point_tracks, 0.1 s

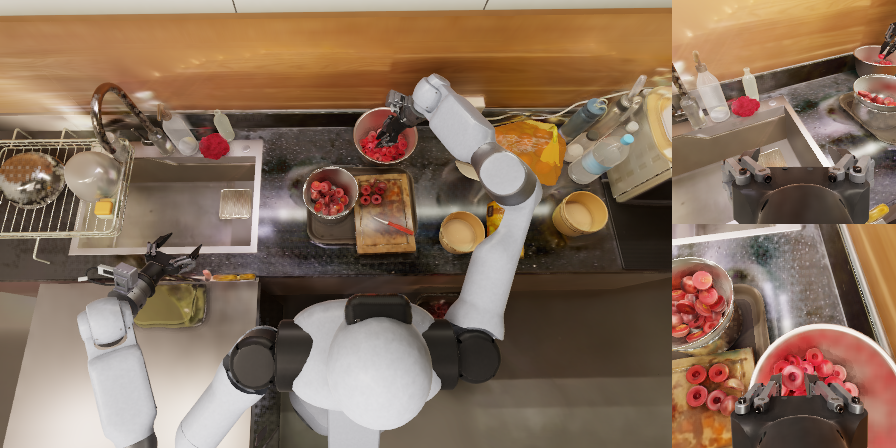R 136 -269 1251, -40 23 88, 13 -94 31, 29. L -410 43 1027, 27 -55 79, 94 34 -9, 90. Camera 1235, 0 -31 -95
0: (396.4, 126.5, 1.144)
1: (376.0, 149.6, 1.243)
2: (377.4, 136.7, 1.258)
10: (157.8, 267.9, 0.932)
11: (204.4, 246.7, 1.022)
12: (168.1, 233.0, 1.031)

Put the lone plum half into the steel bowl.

0: (395.4, 129.9, 1.163)
1: (375.5, 152.0, 1.262)
2: (376.8, 140.4, 1.276)
